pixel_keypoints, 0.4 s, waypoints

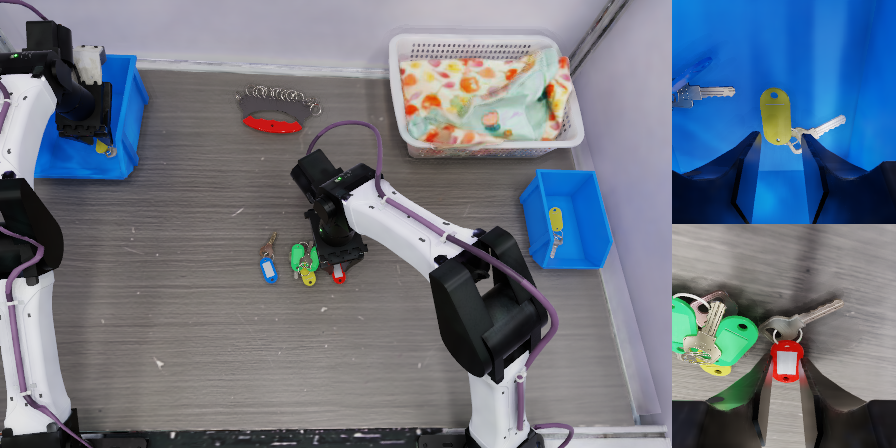R 1 71 887, -9 31 95, 96 -22 17, 21. L -442 -162 938, -6 5 100, 100 1 6, 33. Camera 849, 7 -41 -91

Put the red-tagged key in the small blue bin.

R510530481490558485510552485 L227333465272353470245352470
